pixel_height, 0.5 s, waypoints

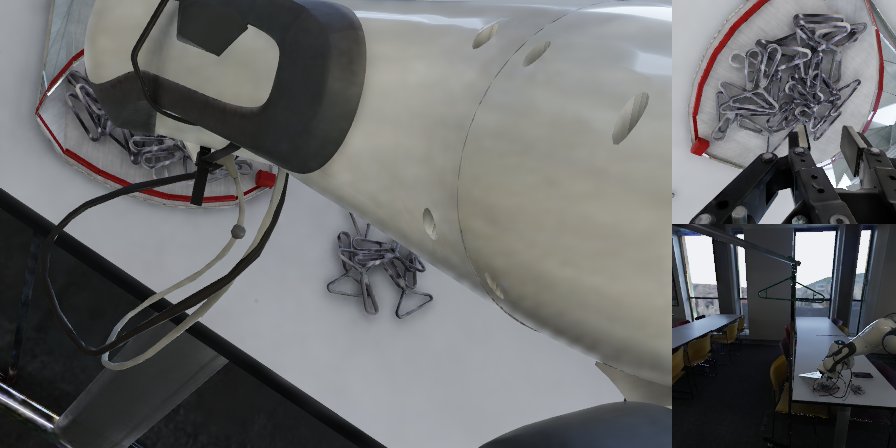R 202 616 517, -1 94 35, -64 -27 72, 31. Camera 696, 41 76 50, 88 -47 0

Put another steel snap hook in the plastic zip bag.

R294114092483460489517
